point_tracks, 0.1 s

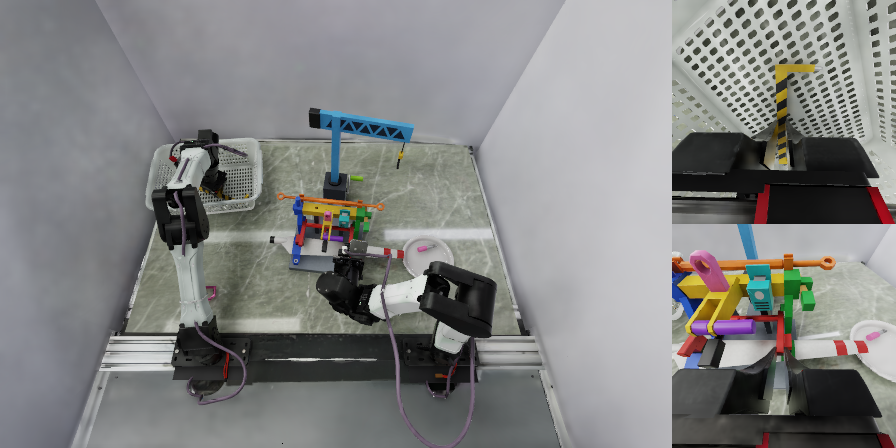R 40 76 944, 12 -78 62, 99 13 -2, 12. L -407 -107 1126, -36 32 88, 38 -81 45, 13. Camera 952, 2 -50 -86
0: (345.6, 288.2, 0.870)
1: (344.3, 249.8, 0.944)
2: (355.3, 251.3, 0.943)
10: (218.6, 177.2, 1.021)
11: (219.5, 189.1, 1.134)
12: (214.2, 196.6, 1.119)

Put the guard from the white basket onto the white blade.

0: (345.4, 289.4, 0.875)
1: (345.5, 250.2, 0.945)
2: (354.2, 251.4, 0.944)
10: (218.0, 176.7, 1.022)
11: (218.6, 189.8, 1.132)
12: (215.5, 194.4, 1.124)
